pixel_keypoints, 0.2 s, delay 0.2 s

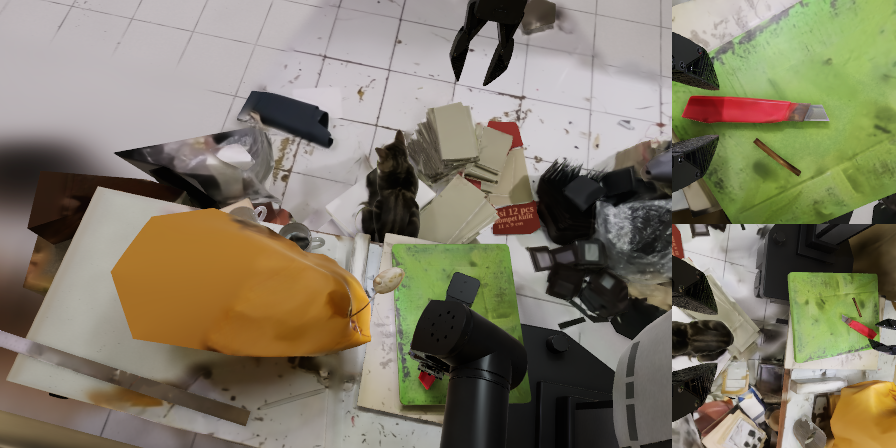R 261 -278 918, -15 76 63, -99 -15 -5, 49. L 197 273 947, 16 38 91, 88 35 -31, 45. Camera 1050, 0 -38 -92

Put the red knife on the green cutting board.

R657188500653289500617280500 L600711392617734403581708408
